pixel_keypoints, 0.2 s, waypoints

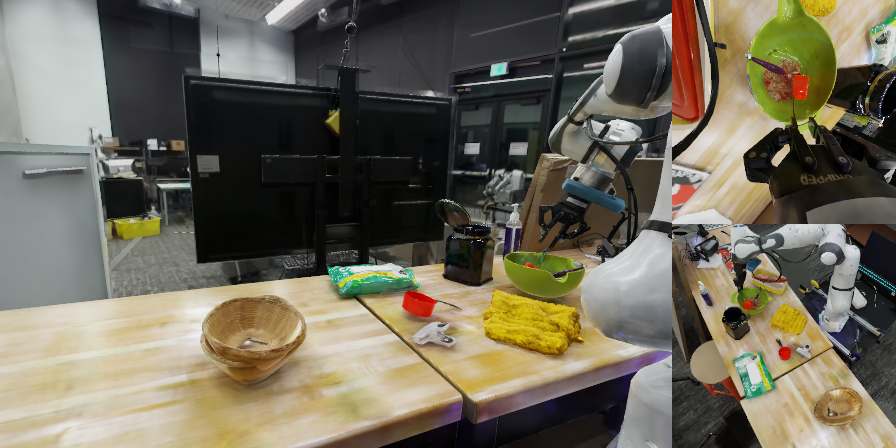R 605 51 968, -37 87 33, -83 -47 31, 27. Camera 352, 1 -98 -19

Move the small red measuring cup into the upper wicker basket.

R734484497716543499703533497
